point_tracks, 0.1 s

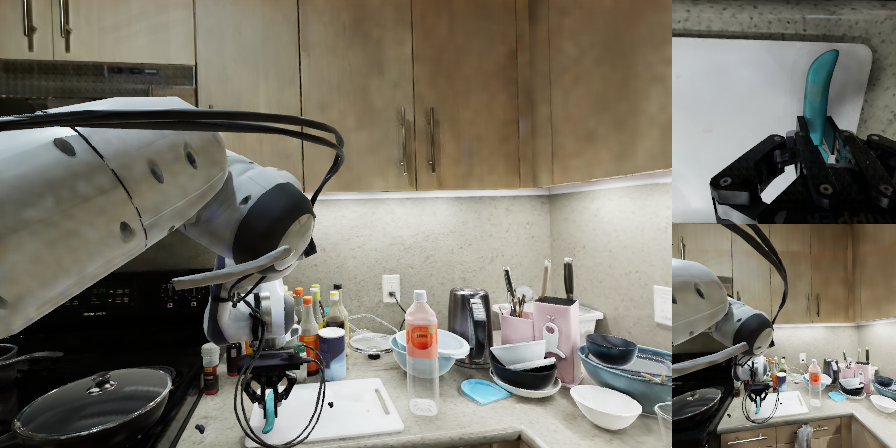R -160 458 793, 3 100 5, -99 4 -14, 21. Camera 493, -3 -100 -1
0: (268.7, 363.5, 0.786)
1: (279.3, 410.4, 0.796)
2: (262.0, 412.4, 0.790)

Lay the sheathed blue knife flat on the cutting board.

0: (269.5, 363.5, 0.801)
1: (275.2, 409.4, 0.812)
2: (266.8, 410.3, 0.809)
